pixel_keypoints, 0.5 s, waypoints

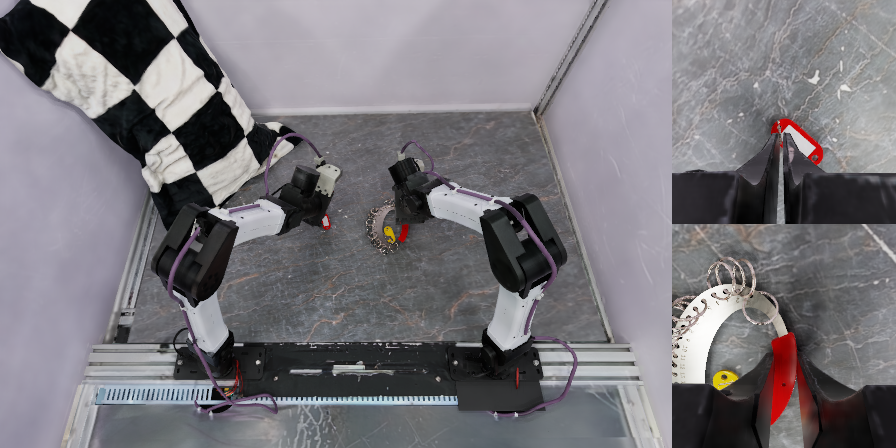R 182 -15 1073, 0 0 100, 100 -5 0, 18. L -37 -30 1075, 40 -16 90, 84 47 -29, 2. Camera 956, -3 -48 -88

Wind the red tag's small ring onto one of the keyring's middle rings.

R579497490569498491578498490 L464493500488485501484481499
